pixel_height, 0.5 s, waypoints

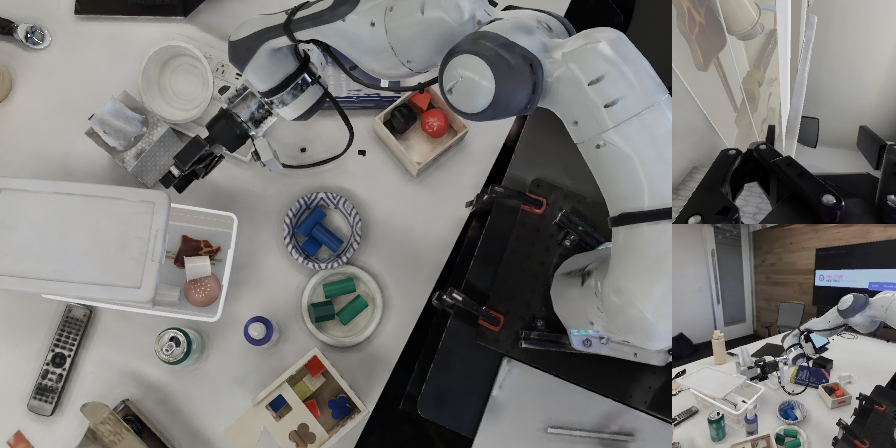R -286 1121 295, -71 14 -69, -5 -99 -14, 75. Camera 1264, 0 98 20, 100 0 0

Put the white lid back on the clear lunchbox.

R167190140501501499501
